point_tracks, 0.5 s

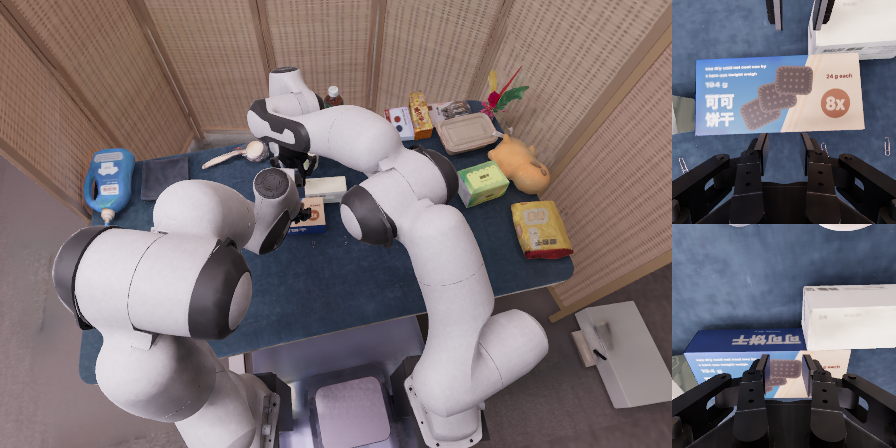R -120 -125 1185, 2 76 65, 100 -2 0, 30. L -130 -13 1117, -1 21 98, 100 -2 1, 30. Camera 1101, -2 -46 -89
0: (292.0, 145.9, 1.107)
1: (287.2, 182.0, 1.185)
2: (304.1, 181.6, 1.185)
10: (284.2, 208.8, 1.000)
11: (298.2, 219.2, 1.118)
12: (280.5, 219.6, 1.117)

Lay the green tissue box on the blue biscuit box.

0: (323.9, 142.0, 1.110)
1: (316.4, 176.0, 1.195)
2: (332.8, 177.8, 1.189)
10: (298.8, 211.7, 0.995)
11: (315.0, 223.4, 1.109)
12: (297.4, 222.5, 1.114)
